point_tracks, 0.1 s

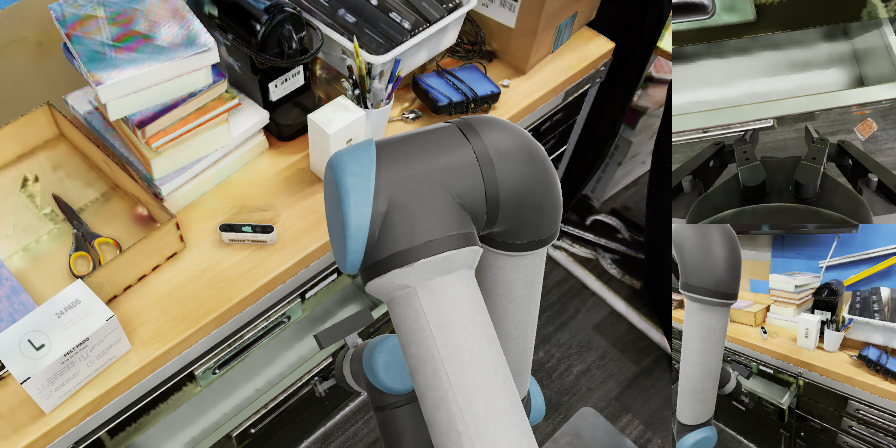R 8 248 1124, -24 24 94, 85 -41 33, 60. Camera 1176, 0 -61 -80
0: (360.3, 367.8, 1.012)
1: (320.3, 382.2, 1.111)
2: (360.2, 359.4, 1.138)

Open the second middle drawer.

0: (377.4, 380.6, 0.998)
1: (336.0, 393.2, 1.099)
2: (376.3, 370.3, 1.124)
